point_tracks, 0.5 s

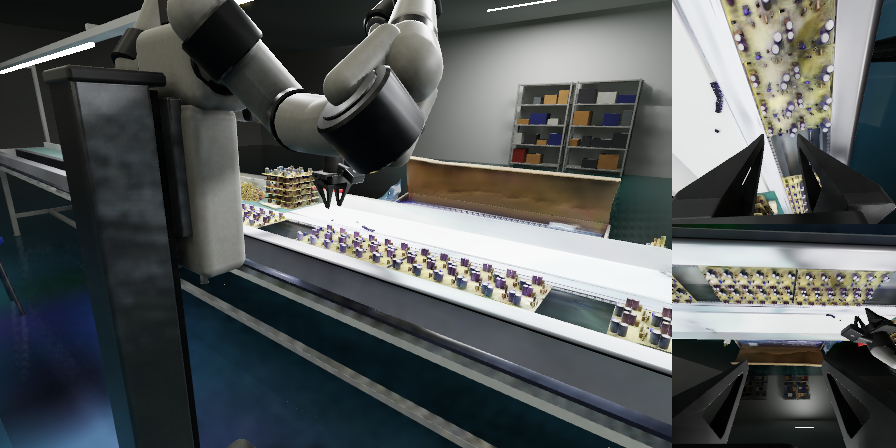R 120 -186 725, 34 69 64, -78 -17 61, 89. L -7 -58 1070, 0 96 29, -79 18 -59, 39. Camera 334, 0 -96 -28
0: (382.5, 65.7, 0.649)
1: (425.6, 126.5, 0.692)
2: (375.1, 125.4, 0.758)
10: (333.1, 160.3, 1.035)
11: (324.9, 205.0, 1.053)
12: (341.5, 201.9, 1.087)

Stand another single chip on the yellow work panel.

10: (332.6, 160.3, 1.034)
11: (324.2, 205.0, 1.050)
12: (341.2, 202.0, 1.085)
